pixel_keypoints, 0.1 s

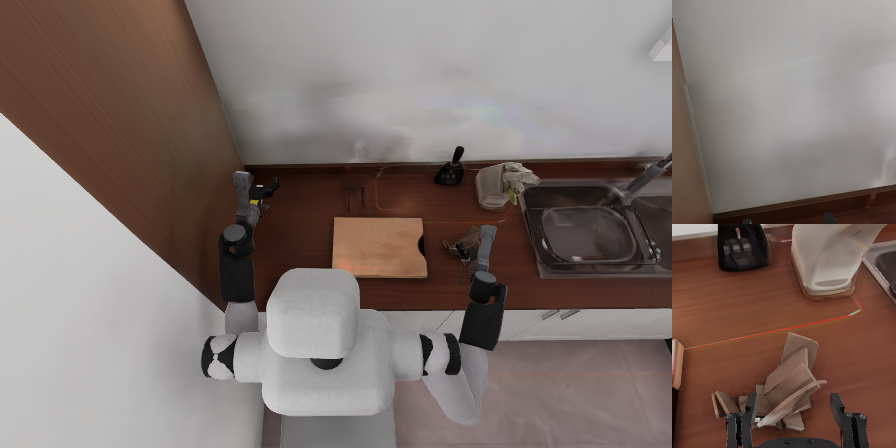R 474 79 1273, 22 -37 90, 96 22 -14, 70. L -237 -145 1192, 13 -73 67, 99 11 -7, 70. Camera 1255, -2 -49 -87

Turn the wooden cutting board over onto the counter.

R643558482623528483652536482
